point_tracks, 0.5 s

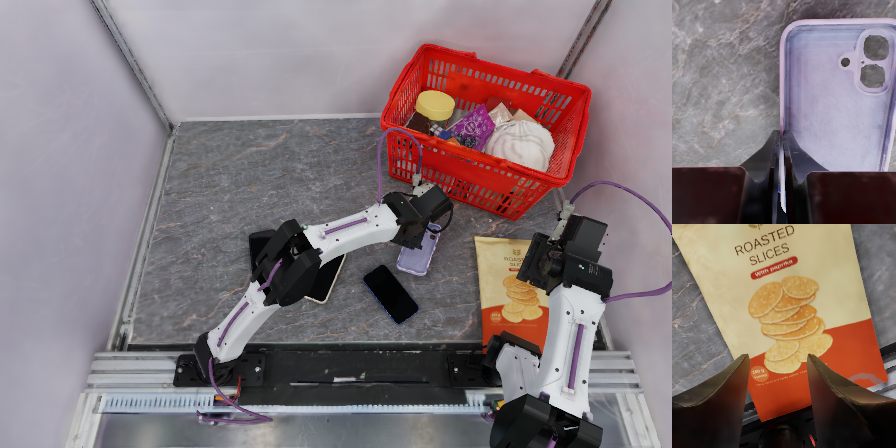R 424 111 866, 25 -1 97, 90 37 -23, 42. L 175 38 1017, 20 2 98, 92 35 -20, 1. Camera 968, -3 -49 -87
0: (549.7, 284.9, 0.750)
1: (520.6, 270.2, 0.873)
2: (550.4, 281.8, 0.858)
10: (404.1, 240.0, 0.899)
11: (409.9, 240.7, 1.015)
12: (401.8, 237.7, 1.019)

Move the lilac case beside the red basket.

0: (549.8, 284.8, 0.750)
1: (520.7, 270.1, 0.873)
2: (550.4, 281.6, 0.859)
10: (414.6, 239.4, 0.900)
11: (419.2, 233.9, 1.016)
12: (411.1, 232.9, 1.019)
